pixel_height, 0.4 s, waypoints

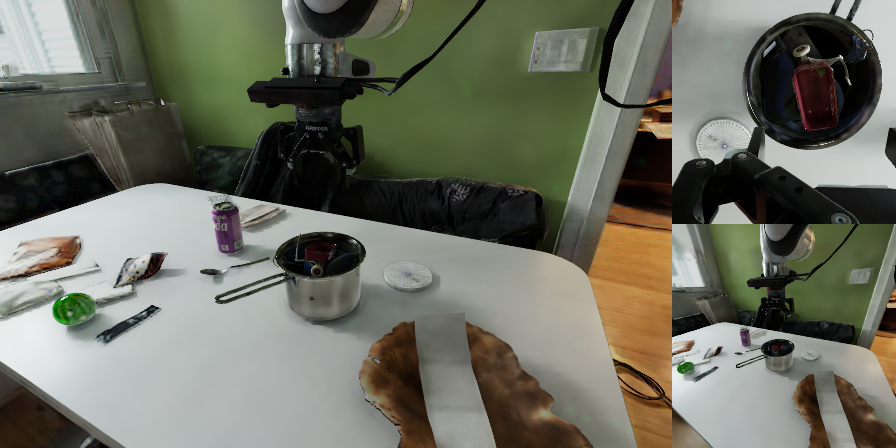R -30 195 565, 0 100 0, -91 0 41, 87. Camera 434, -1 43 90, 100 3 0

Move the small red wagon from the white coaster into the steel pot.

R320186239500500500501
